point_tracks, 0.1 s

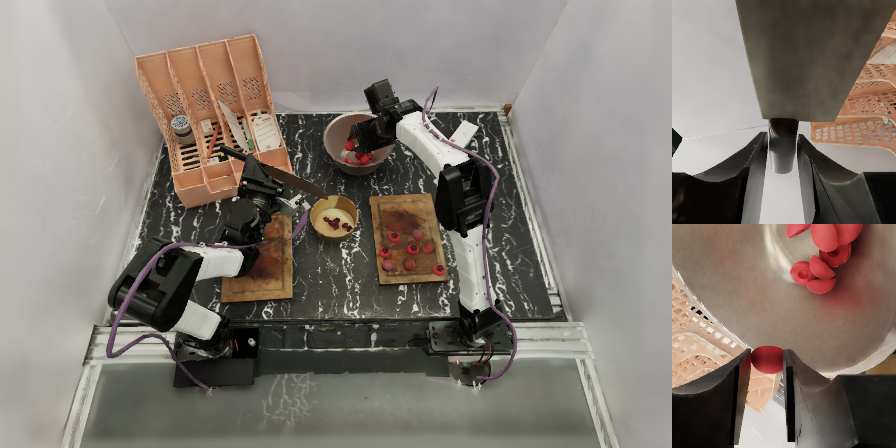R 55 -224 1076, -23 0 97, 34 94 8, 26. L -201 -145 929, 12 -89 44, -30 39 87, 22. Camera 971, -1 -48 -88
0: (369.1, 133.6, 0.959)
1: (352.9, 135.6, 1.074)
2: (358.4, 151.2, 1.078)
10: (240.8, 207.1, 0.876)
11: (251.3, 168.2, 0.947)
12: (253.3, 159.1, 0.910)

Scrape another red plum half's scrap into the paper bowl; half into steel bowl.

0: (369.3, 131.4, 0.970)
1: (352.6, 131.6, 1.083)
2: (357.8, 146.4, 1.089)
10: (240.8, 207.1, 0.876)
11: (251.8, 165.9, 0.937)
12: (252.8, 161.5, 0.920)
